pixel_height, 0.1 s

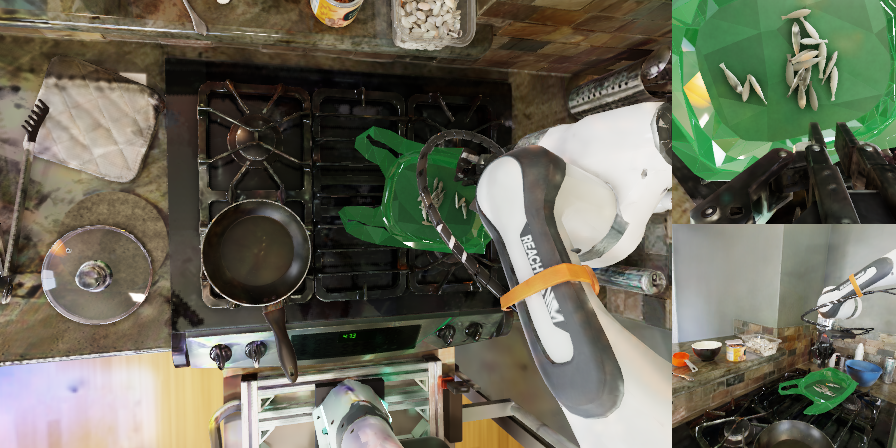R 378 606 78, -3 100 0, -90 -3 43, 16. Camera 770, 21 98 -1, 98 -21 0

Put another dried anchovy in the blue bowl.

R456175153500500496501
